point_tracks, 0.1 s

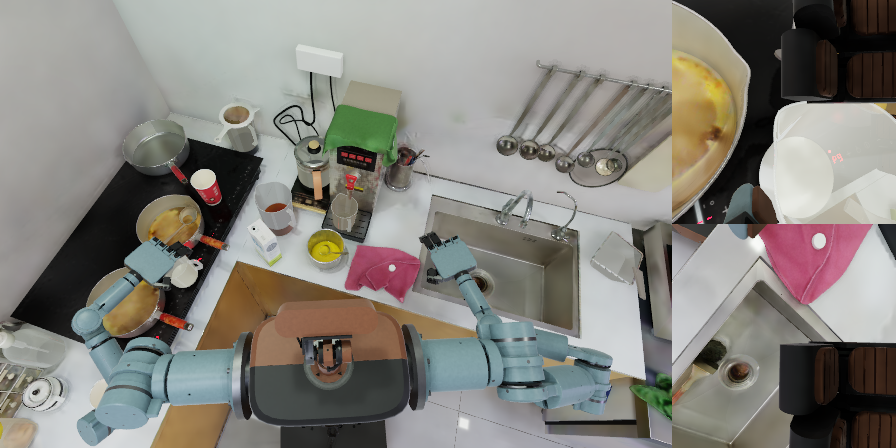R 323 131 1197, 16 49 86, -11 87 -47, 119, tips -77 -51 121, -113 -186 107, -89 -198 103, -14 -82 62, 5 -92 53. L -527 144 1183, -32 45 83, 17 -84 52, 87, tips -69 62 114, -96 168 113, -68 172 112, -12 82 61, 8 91 52. Camera 1329, 1 -48 -88
0: (438.7, 248.5, 1.094)
1: (435.5, 245.0, 1.230)
2: (436.4, 284.9, 1.164)
3: (-0.077, -0.051, 0.121)
4: (-0.113, -0.186, 0.107)
5: (-0.089, -0.198, 0.103)
6: (-0.014, -0.082, 0.062)
7: (0.005, -0.092, 0.053)
10: (169.2, 255.0, 1.083)
11: (177.7, 254.3, 1.211)
12: (164.3, 284.7, 1.155)
13: (-0.069, 0.062, 0.114)
14: (-0.096, 0.168, 0.113)
15: (-0.068, 0.172, 0.112)
16: (-0.012, 0.082, 0.061)
17: (0.008, 0.091, 0.052)

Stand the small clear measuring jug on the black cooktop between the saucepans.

0: (438.6, 248.5, 1.094)
1: (435.4, 244.6, 1.231)
2: (436.4, 285.3, 1.164)
3: (-0.077, -0.052, 0.121)
4: (-0.113, -0.185, 0.108)
5: (-0.088, -0.197, 0.104)
10: (170.0, 256.7, 1.094)
11: (175.9, 262.5, 1.210)
12: (168.5, 279.1, 1.179)
14: (-0.096, 0.169, 0.113)
15: (-0.068, 0.173, 0.112)
